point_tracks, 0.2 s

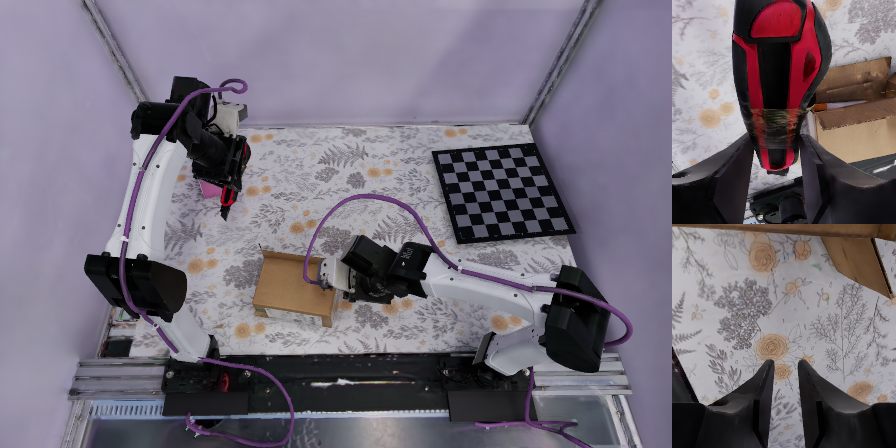R 81 150 899, -31 28 91, 9 -94 33, 20. L -222 -87 847, 24 14 96, 94 21 -26, 33. Camera 958, -1 -51 -86
0: (396.0, 283.2, 0.790)
1: (371.7, 300.4, 0.893)
2: (372.8, 282.4, 0.906)
10: (197.4, 166.3, 0.731)
11: (241.0, 184.8, 0.840)
12: (219.1, 180.1, 0.854)

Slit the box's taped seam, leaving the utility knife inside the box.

0: (393.0, 276.9, 0.777)
1: (361.2, 291.4, 0.877)
2: (367.7, 274.7, 0.892)
10: (175.4, 170.4, 0.703)
11: (222.8, 182.0, 0.813)
12: (205.0, 177.6, 0.824)
